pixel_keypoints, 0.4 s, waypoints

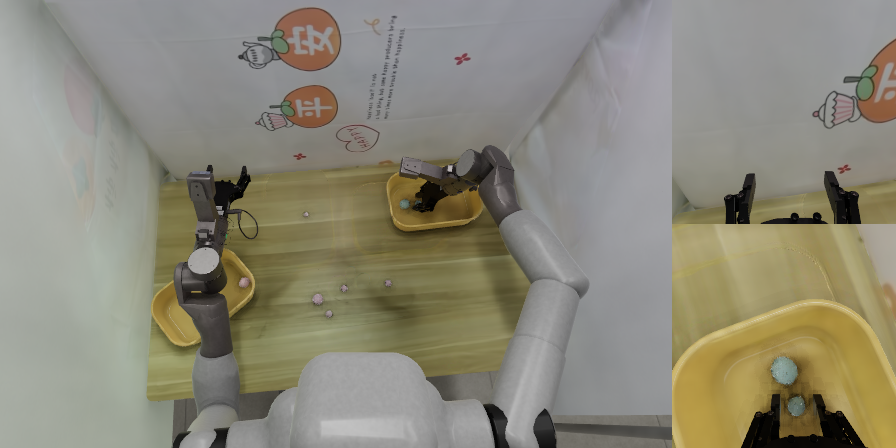R 229 -63 1293, -38 26 89, 24 -90 36, 32. L -247 -119 1055, 5 -81 58, 100 3 -3, 70. Camera 1201, -2 -38 -92

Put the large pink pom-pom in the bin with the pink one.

R613426444584465447587435450 L394514515421461527395455526
